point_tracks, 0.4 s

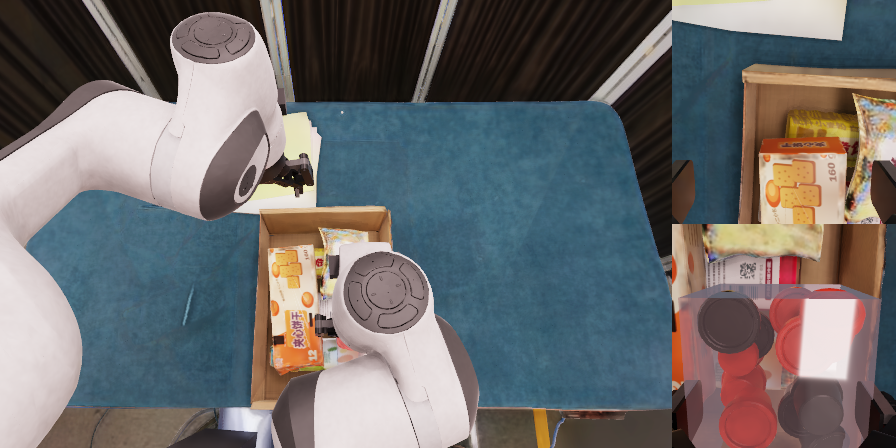R 39 162 641, 0 33 94, 100 -5 2, 75. L -108 -50 657, -2 34 94, 100 -8 4, 85. Camera 876, 1 -33 -94
0: (366.8, 319.2, 0.528)
1: (330.7, 329.4, 0.640)
2: (391.5, 326.0, 0.642)
10: (255.7, 156.1, 0.543)
11: (301.1, 190.5, 0.659)
12: (235.4, 195.5, 0.654)

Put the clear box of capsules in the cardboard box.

0: (359.7, 324.8, 0.526)
1: (329.0, 334.4, 0.638)
2: (380.2, 330.6, 0.641)
10: (255.6, 156.1, 0.543)
11: (301.0, 190.5, 0.659)
12: (235.4, 195.5, 0.654)
